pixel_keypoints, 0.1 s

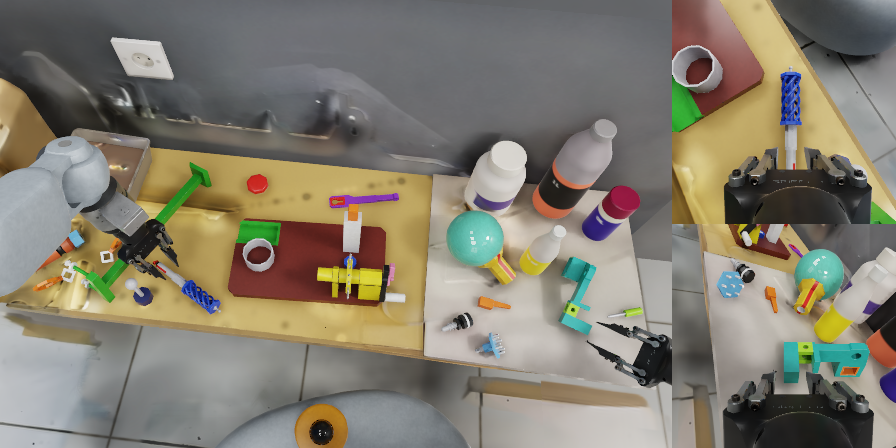R 476 202 963, -54 -26 80, 42 -91 -1, 37. L -321 89 1016, 22 57 80, -59 73 -35, 33. Camera 991, 0 -46 -89

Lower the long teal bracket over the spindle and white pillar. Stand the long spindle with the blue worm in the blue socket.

R819705509746681508761635508 L305524510327590508348556509
